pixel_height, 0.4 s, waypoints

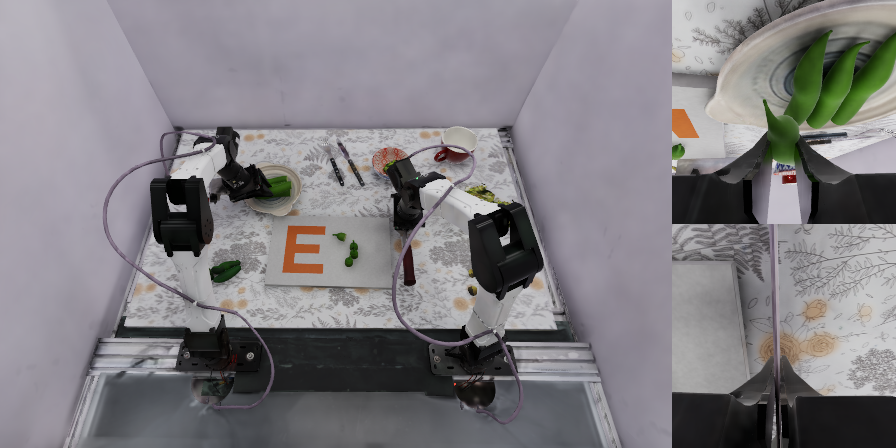R 172 884 528, 1 95 32, 100 0 -3, 2. L -214 869 654, 28 95 12, -23 -6 97, 16. Camera 934, -1 85 53, 100 2 0

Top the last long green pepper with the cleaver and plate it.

R404230050500500500498 L267195047501502502484
